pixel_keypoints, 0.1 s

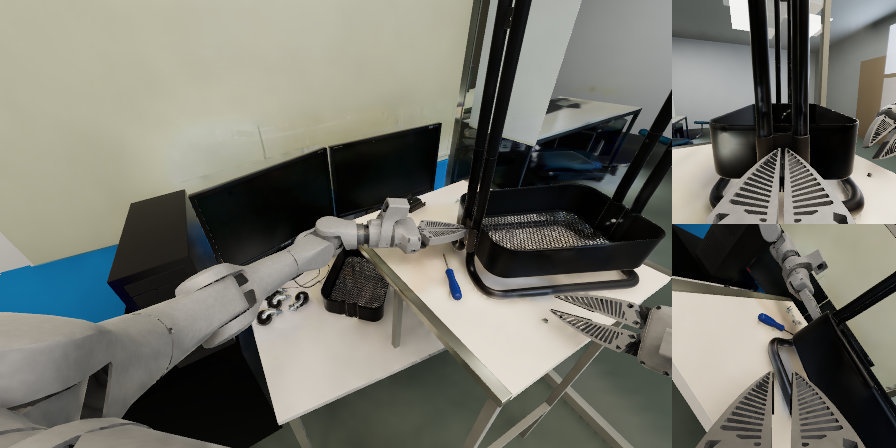R 451 163 540, -46 -13 88, 28 -96 1, 23. L 318 18 688, 100 -3 0, 2 58 -81, 3. Base. Head 13 36. Camera 548, -9 -81 -58

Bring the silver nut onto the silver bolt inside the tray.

R810670507718644501726612513 L577513500627516495622506504 B500500500 E500500
